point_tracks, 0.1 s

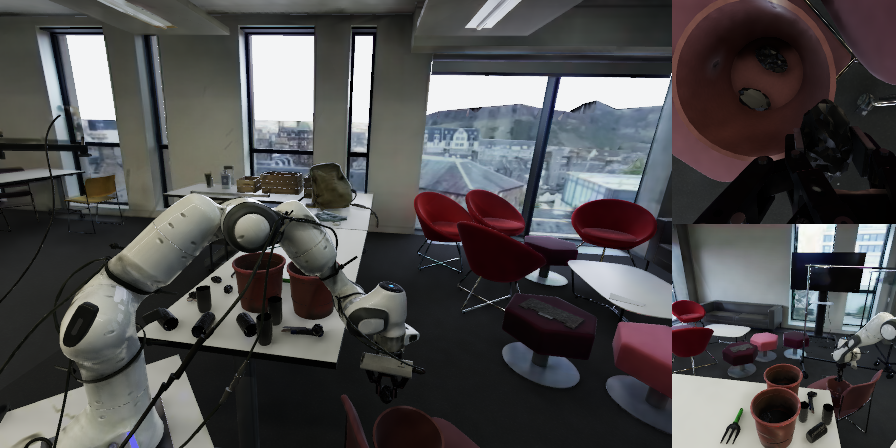R 150 500 974, 0 97 26, -96 -7 28, 37. Camera 735, 3 -96 -28
0: (388.0, 357.9, 0.943)
1: (396.2, 394.9, 0.966)
2: (376.9, 390.7, 0.982)

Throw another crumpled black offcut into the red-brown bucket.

0: (403.7, 370.7, 0.931)
1: (403.9, 405.8, 0.961)
2: (396.9, 404.3, 0.966)
